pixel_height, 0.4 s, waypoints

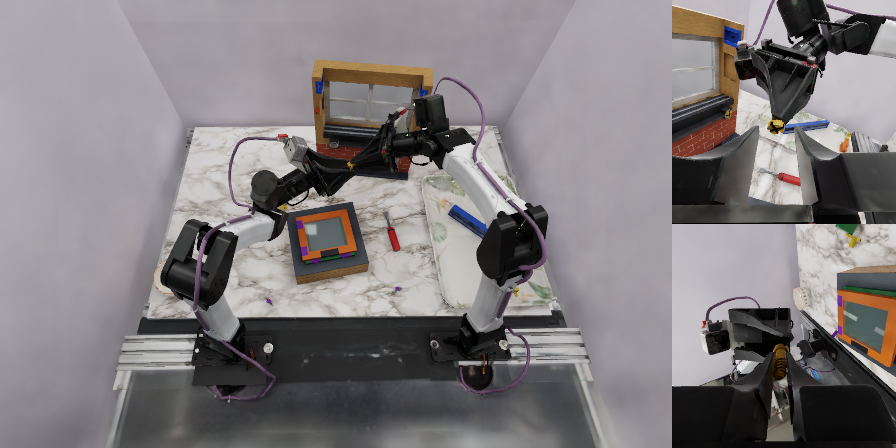R 55 658 549, -91 37 16, 36 93 -13, 11. L 27 665 537, 87 -30 40, 33 -27 -90, 40. Camera 949, 0 87 50, 100 0 0

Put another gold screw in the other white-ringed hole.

R358161291500500500489 L346167283501499500501
